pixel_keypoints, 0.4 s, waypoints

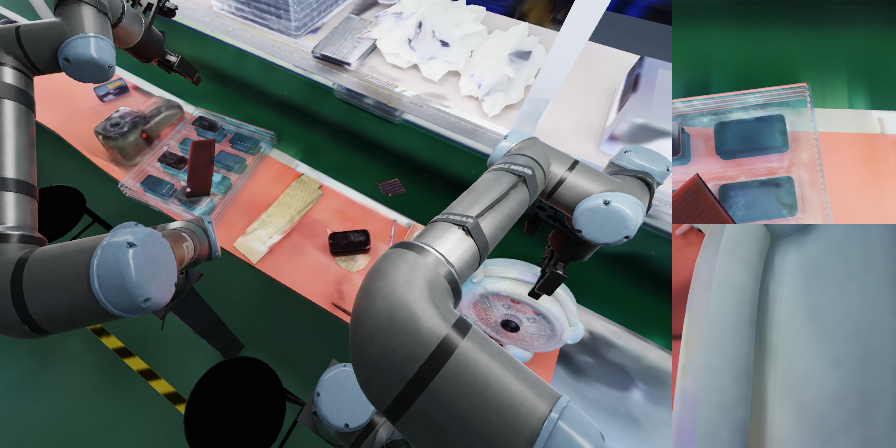R 427 127 755, -15 72 68, 54 -52 66, 86. L -363 -355 848, 24 13 96, 85 44 -27, 87. Camera 944, -1 -55 -84

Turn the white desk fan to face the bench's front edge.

R731533503694615499702565505
